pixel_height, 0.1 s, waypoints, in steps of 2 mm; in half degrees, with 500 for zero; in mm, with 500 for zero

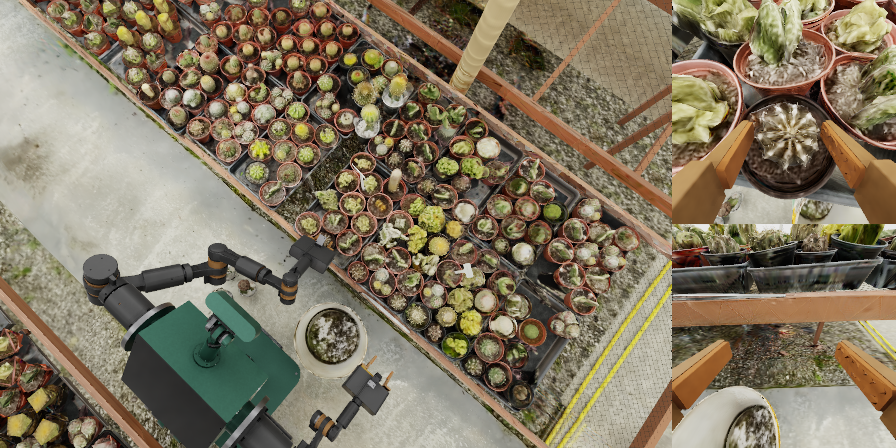R 167 1478 -166, 62 37 69, 74 2 -67, 72. L -45 1425 286, 36 72 59, 86 -1 -51, 47. Camera 2204, 0 97 24, 100 0 0

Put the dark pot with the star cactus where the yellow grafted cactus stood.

R382367363500500500499 L324240398500500500455
